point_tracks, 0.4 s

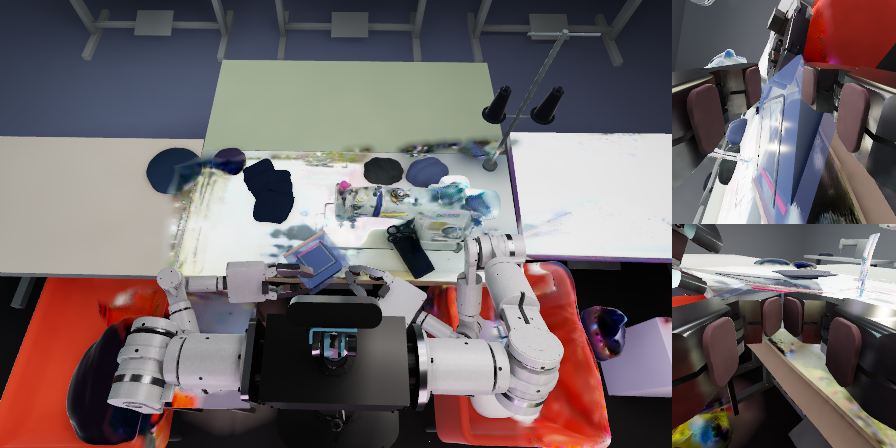R 44 171 1447, -79 -47 39, 60 -71 36, 17. L -88 195 1400, 99 -2 15, -7 81 58, 51. Camera 1393, -1 -46 -89
0: (375.8, 289.2, 1.400)
1: (345.1, 275.3, 1.440)
2: (351.2, 267.5, 1.453)
10: (275.9, 281.3, 1.382)
11: (310.3, 287.3, 1.421)
12: (311.0, 272.3, 1.379)

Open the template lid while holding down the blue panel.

0: (376.7, 288.5, 1.400)
1: (346.1, 274.6, 1.441)
2: (352.2, 266.9, 1.455)
10: (275.9, 281.3, 1.382)
11: (310.3, 286.9, 1.420)
12: (311.0, 272.6, 1.380)
